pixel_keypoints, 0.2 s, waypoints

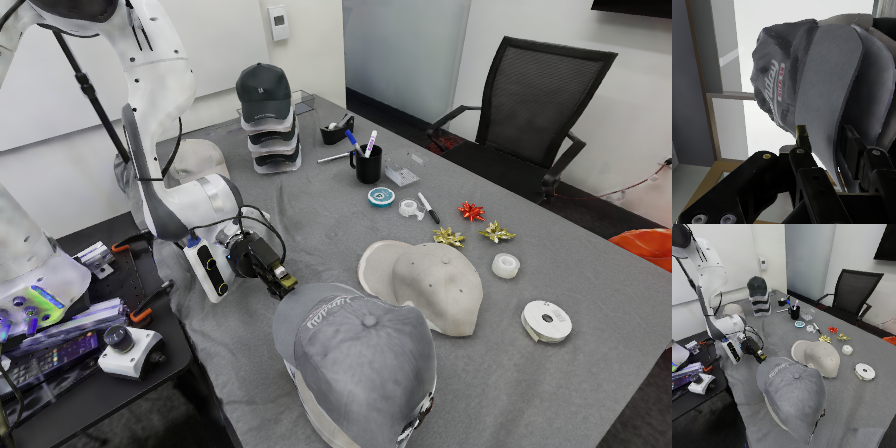R -77 110 565, 66 33 -68, 18 80 57, 30. Camera 617, -6 -74 -67

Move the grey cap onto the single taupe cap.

R424555476456585475463613471
